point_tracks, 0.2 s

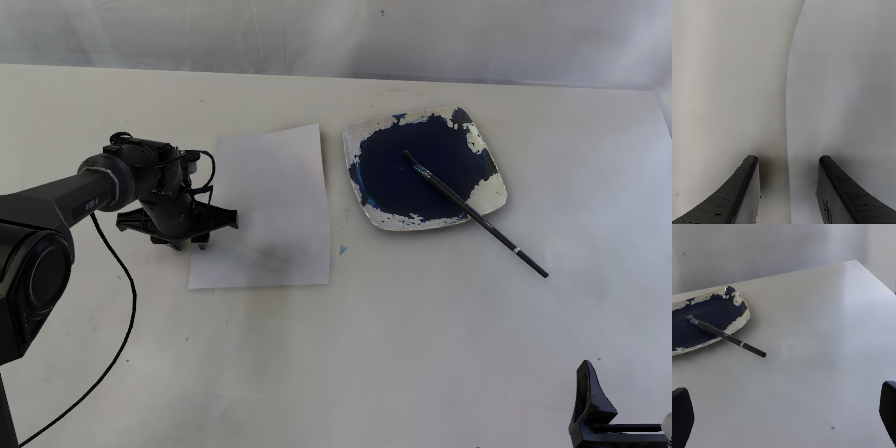R 312 166 564, 9 -65 75, 98 18 4, 100. L -219 24 818, -1 43 90, 100 -2 2, 29. Camera 711, 0 -55 -84
0: (682.0, 504.6, 0.473)
1: (580.8, 374.6, 0.562)
2: (692.0, 393.8, 0.566)
10: (169.0, 202.8, 0.710)
11: (206.8, 239.9, 0.818)
12: (174.0, 240.6, 0.817)

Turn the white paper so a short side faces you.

10: (170.0, 198.4, 0.709)
11: (207.6, 235.5, 0.818)
12: (174.4, 236.0, 0.817)
